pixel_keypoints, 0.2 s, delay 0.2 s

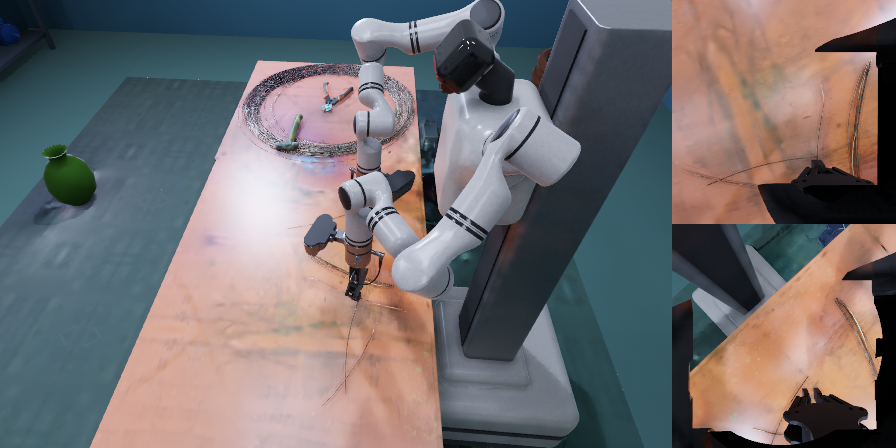R 78 7 1233, 0 70 72, -71 50 -49, 12. L 48 172 1071, 0 70 71, 39 -65 65, 1. Camera 930, 0 -70 -71

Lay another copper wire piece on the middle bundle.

R525436533529480531518488531 L519533540519578534515585539
